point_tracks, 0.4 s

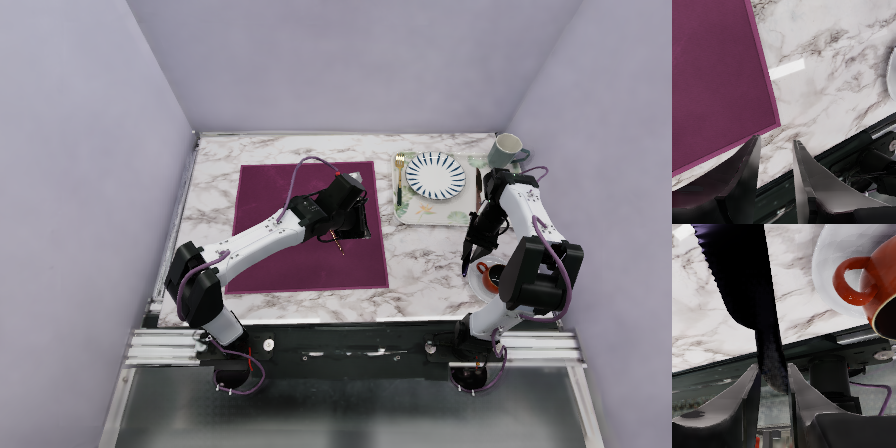R 359 85 910, -8 60 80, 90 38 -19, 18. L 71 20 873, 52 1 86, 85 -10 -52, 23. Camera 947, 0 -49 -87
0: (488.3, 229.6, 0.814)
1: (461.8, 252.6, 0.914)
2: (475.5, 258.2, 0.907)
10: (339.8, 232.3, 0.771)
11: (370.7, 230.9, 0.862)
12: (356.0, 232.3, 0.884)

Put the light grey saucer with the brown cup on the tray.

0: (520.5, 216.6, 0.801)
1: (495.8, 244.4, 0.896)
2: (503.5, 245.6, 0.895)
10: (366.6, 241.4, 0.787)
11: (399.6, 239.4, 0.867)
12: (385.7, 242.6, 0.893)
